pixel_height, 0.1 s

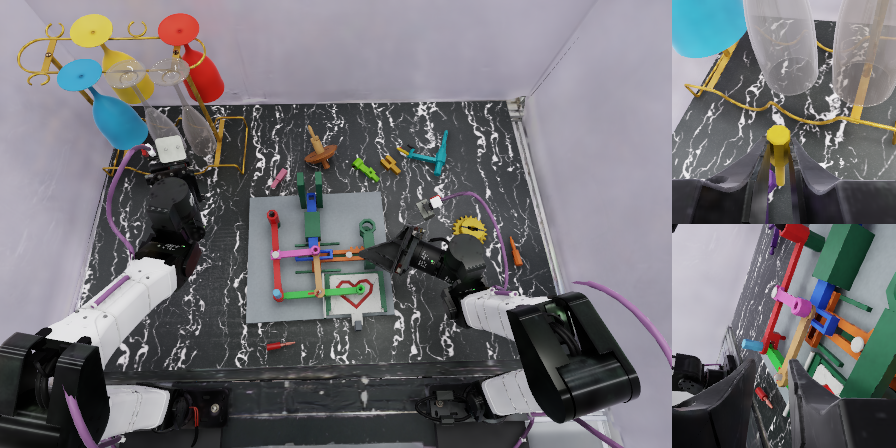R 76 717 224, -88 13 46, 32 88 36, 24. L -324 659 372, -40 21 89, 91 19 36, 14. Camera 839, 1 93 37, 100 -1 0

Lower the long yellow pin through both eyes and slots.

R368251122500500500499 L174172184503500499486
